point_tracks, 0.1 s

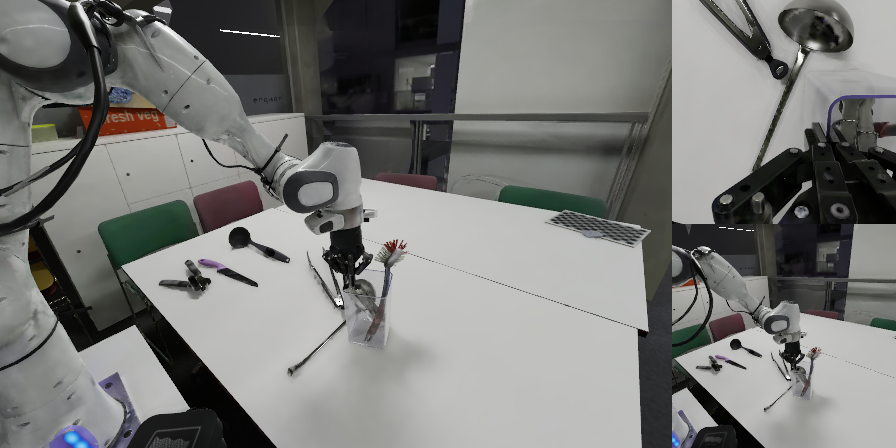R 34 147 731, 9 91 41, 95 5 -32, 4. Camera 586, -6 -91 -42
0: (345.9, 240.1, 0.682)
1: (345.0, 281.7, 0.735)
2: (354.1, 282.8, 0.727)

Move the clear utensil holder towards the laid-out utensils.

0: (346.4, 239.5, 0.683)
1: (346.1, 281.3, 0.735)
2: (353.7, 282.2, 0.729)
